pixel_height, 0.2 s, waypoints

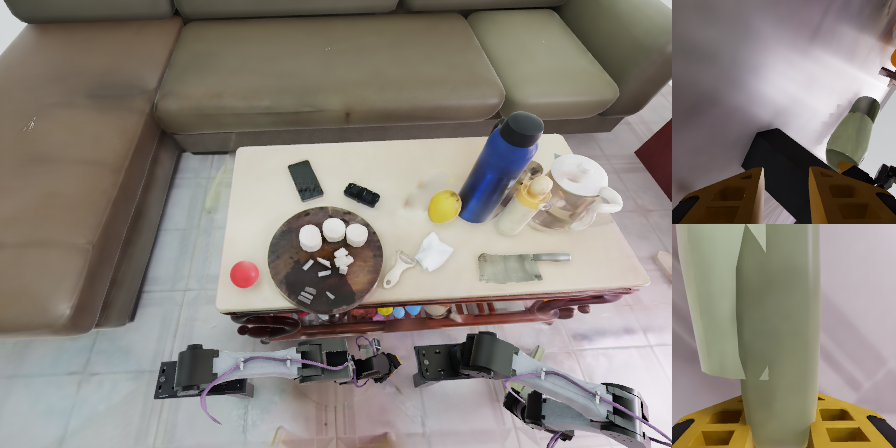R 594 1214 54, 28 93 22, 75 -6 -66, 16. L 205 1218 167, 78 61 16, 49 -74 46, 19. Camera 1290, 0 85 53, 100 0 0

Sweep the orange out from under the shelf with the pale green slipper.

R519401095510481503484 L395366071501500501499
